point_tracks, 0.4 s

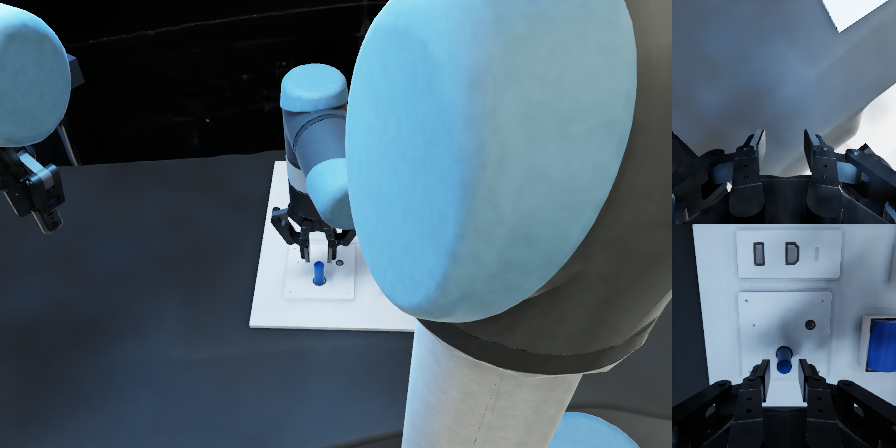R -26 40 831, 0 67 74, 100 2 -1, 27. L -318 -17 578, -3 68 73, 82 43 -37, 36. Camera 723, 0 -68 -73
0: (317.0, 194.2, 0.743)
1: (303.3, 250.2, 0.832)
2: (334.1, 251.0, 0.831)
10: (-16.0, 114.2, 0.490)
11: (51.3, 219.6, 0.567)
12: (18.4, 197.5, 0.588)

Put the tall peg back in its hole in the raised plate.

0: (316.4, 196.9, 0.742)
1: (302.9, 253.0, 0.830)
2: (333.7, 253.6, 0.830)
10: (-16.0, 114.2, 0.490)
11: (51.3, 219.6, 0.567)
12: (18.5, 197.5, 0.588)
